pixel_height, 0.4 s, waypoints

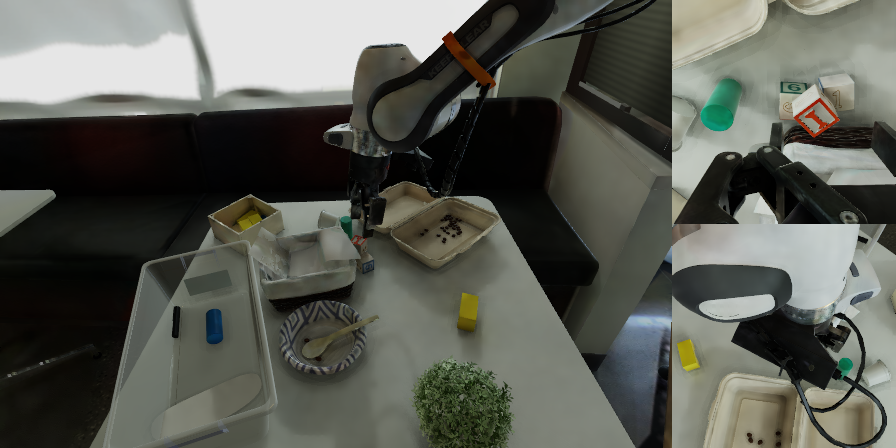R 24 444 623, -14 99 -4, 30 0 -95, 65. Camera 544, -4 57 82, 100 7 0

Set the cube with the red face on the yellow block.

R357234074500498499499
